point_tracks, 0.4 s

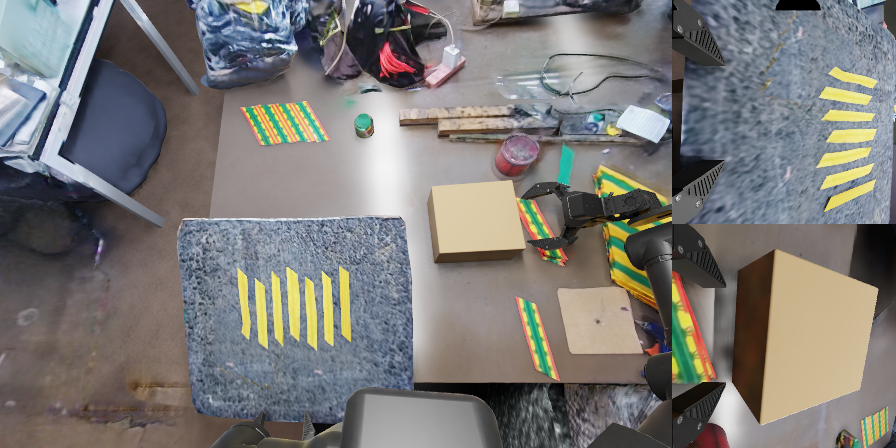R 483 -8 948, -51 17 84, -4 -98 17, 108. L -130 473 943, 5 -70 71, 99 -6 -12, 108. Camera 990, -13 -33 -93
0: (569.6, 211.9, 0.847)
1: (524.5, 245.4, 0.937)
2: (518.0, 197.2, 0.959)
10: (278.2, 460.2, 0.858)
11: (309.9, 406.5, 0.935)
12: (262.0, 406.2, 0.951)

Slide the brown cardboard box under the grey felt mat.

0: (569.5, 211.9, 0.847)
1: (524.4, 245.4, 0.938)
2: (517.9, 197.2, 0.960)
10: (279.0, 459.2, 0.863)
11: (310.5, 406.0, 0.941)
12: (262.7, 405.7, 0.956)
